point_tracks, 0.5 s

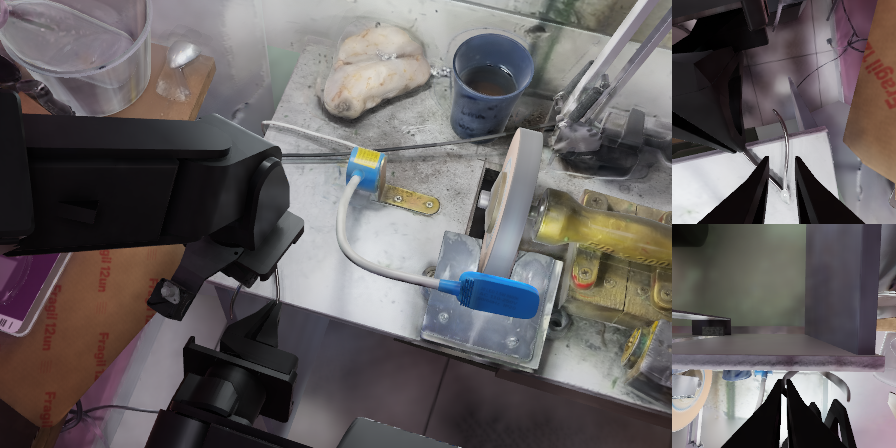R -61 87 753, 31 -63 71, -95 -29 15, 3. L -90 45 742, -5 54 84, -85 -46 25, 19. Camera 723, 0 -45 -89
0: (222.1, 413.5, 0.667)
1: (284.2, 317.2, 0.751)
2: (261.7, 309.7, 0.754)
10: (234.3, 200.2, 0.641)
11: (225.0, 261.7, 0.747)
12: (259.0, 281.3, 0.737)

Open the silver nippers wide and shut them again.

0: (222.2, 413.4, 0.667)
1: (282.6, 316.7, 0.751)
2: (263.3, 310.3, 0.754)
10: (237.4, 206.9, 0.659)
11: (225.7, 266.2, 0.764)
12: (259.8, 286.0, 0.754)
